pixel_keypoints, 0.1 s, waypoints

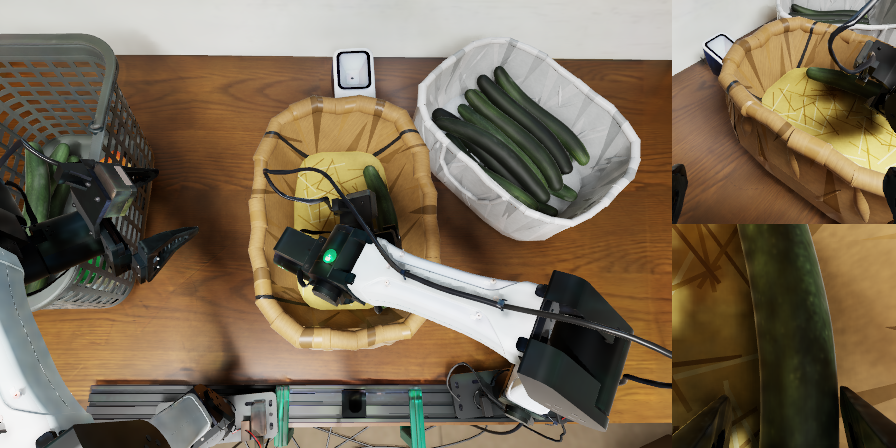R 79 27 692, 38 -26 89, 88 -20 -44, 49. L -216 -25 518, 71 -38 58, 61 75 -26, 96. Camera 789, 2 -33 -94

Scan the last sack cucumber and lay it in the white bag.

R528552503529523503568512506 L229531500356523501309424500
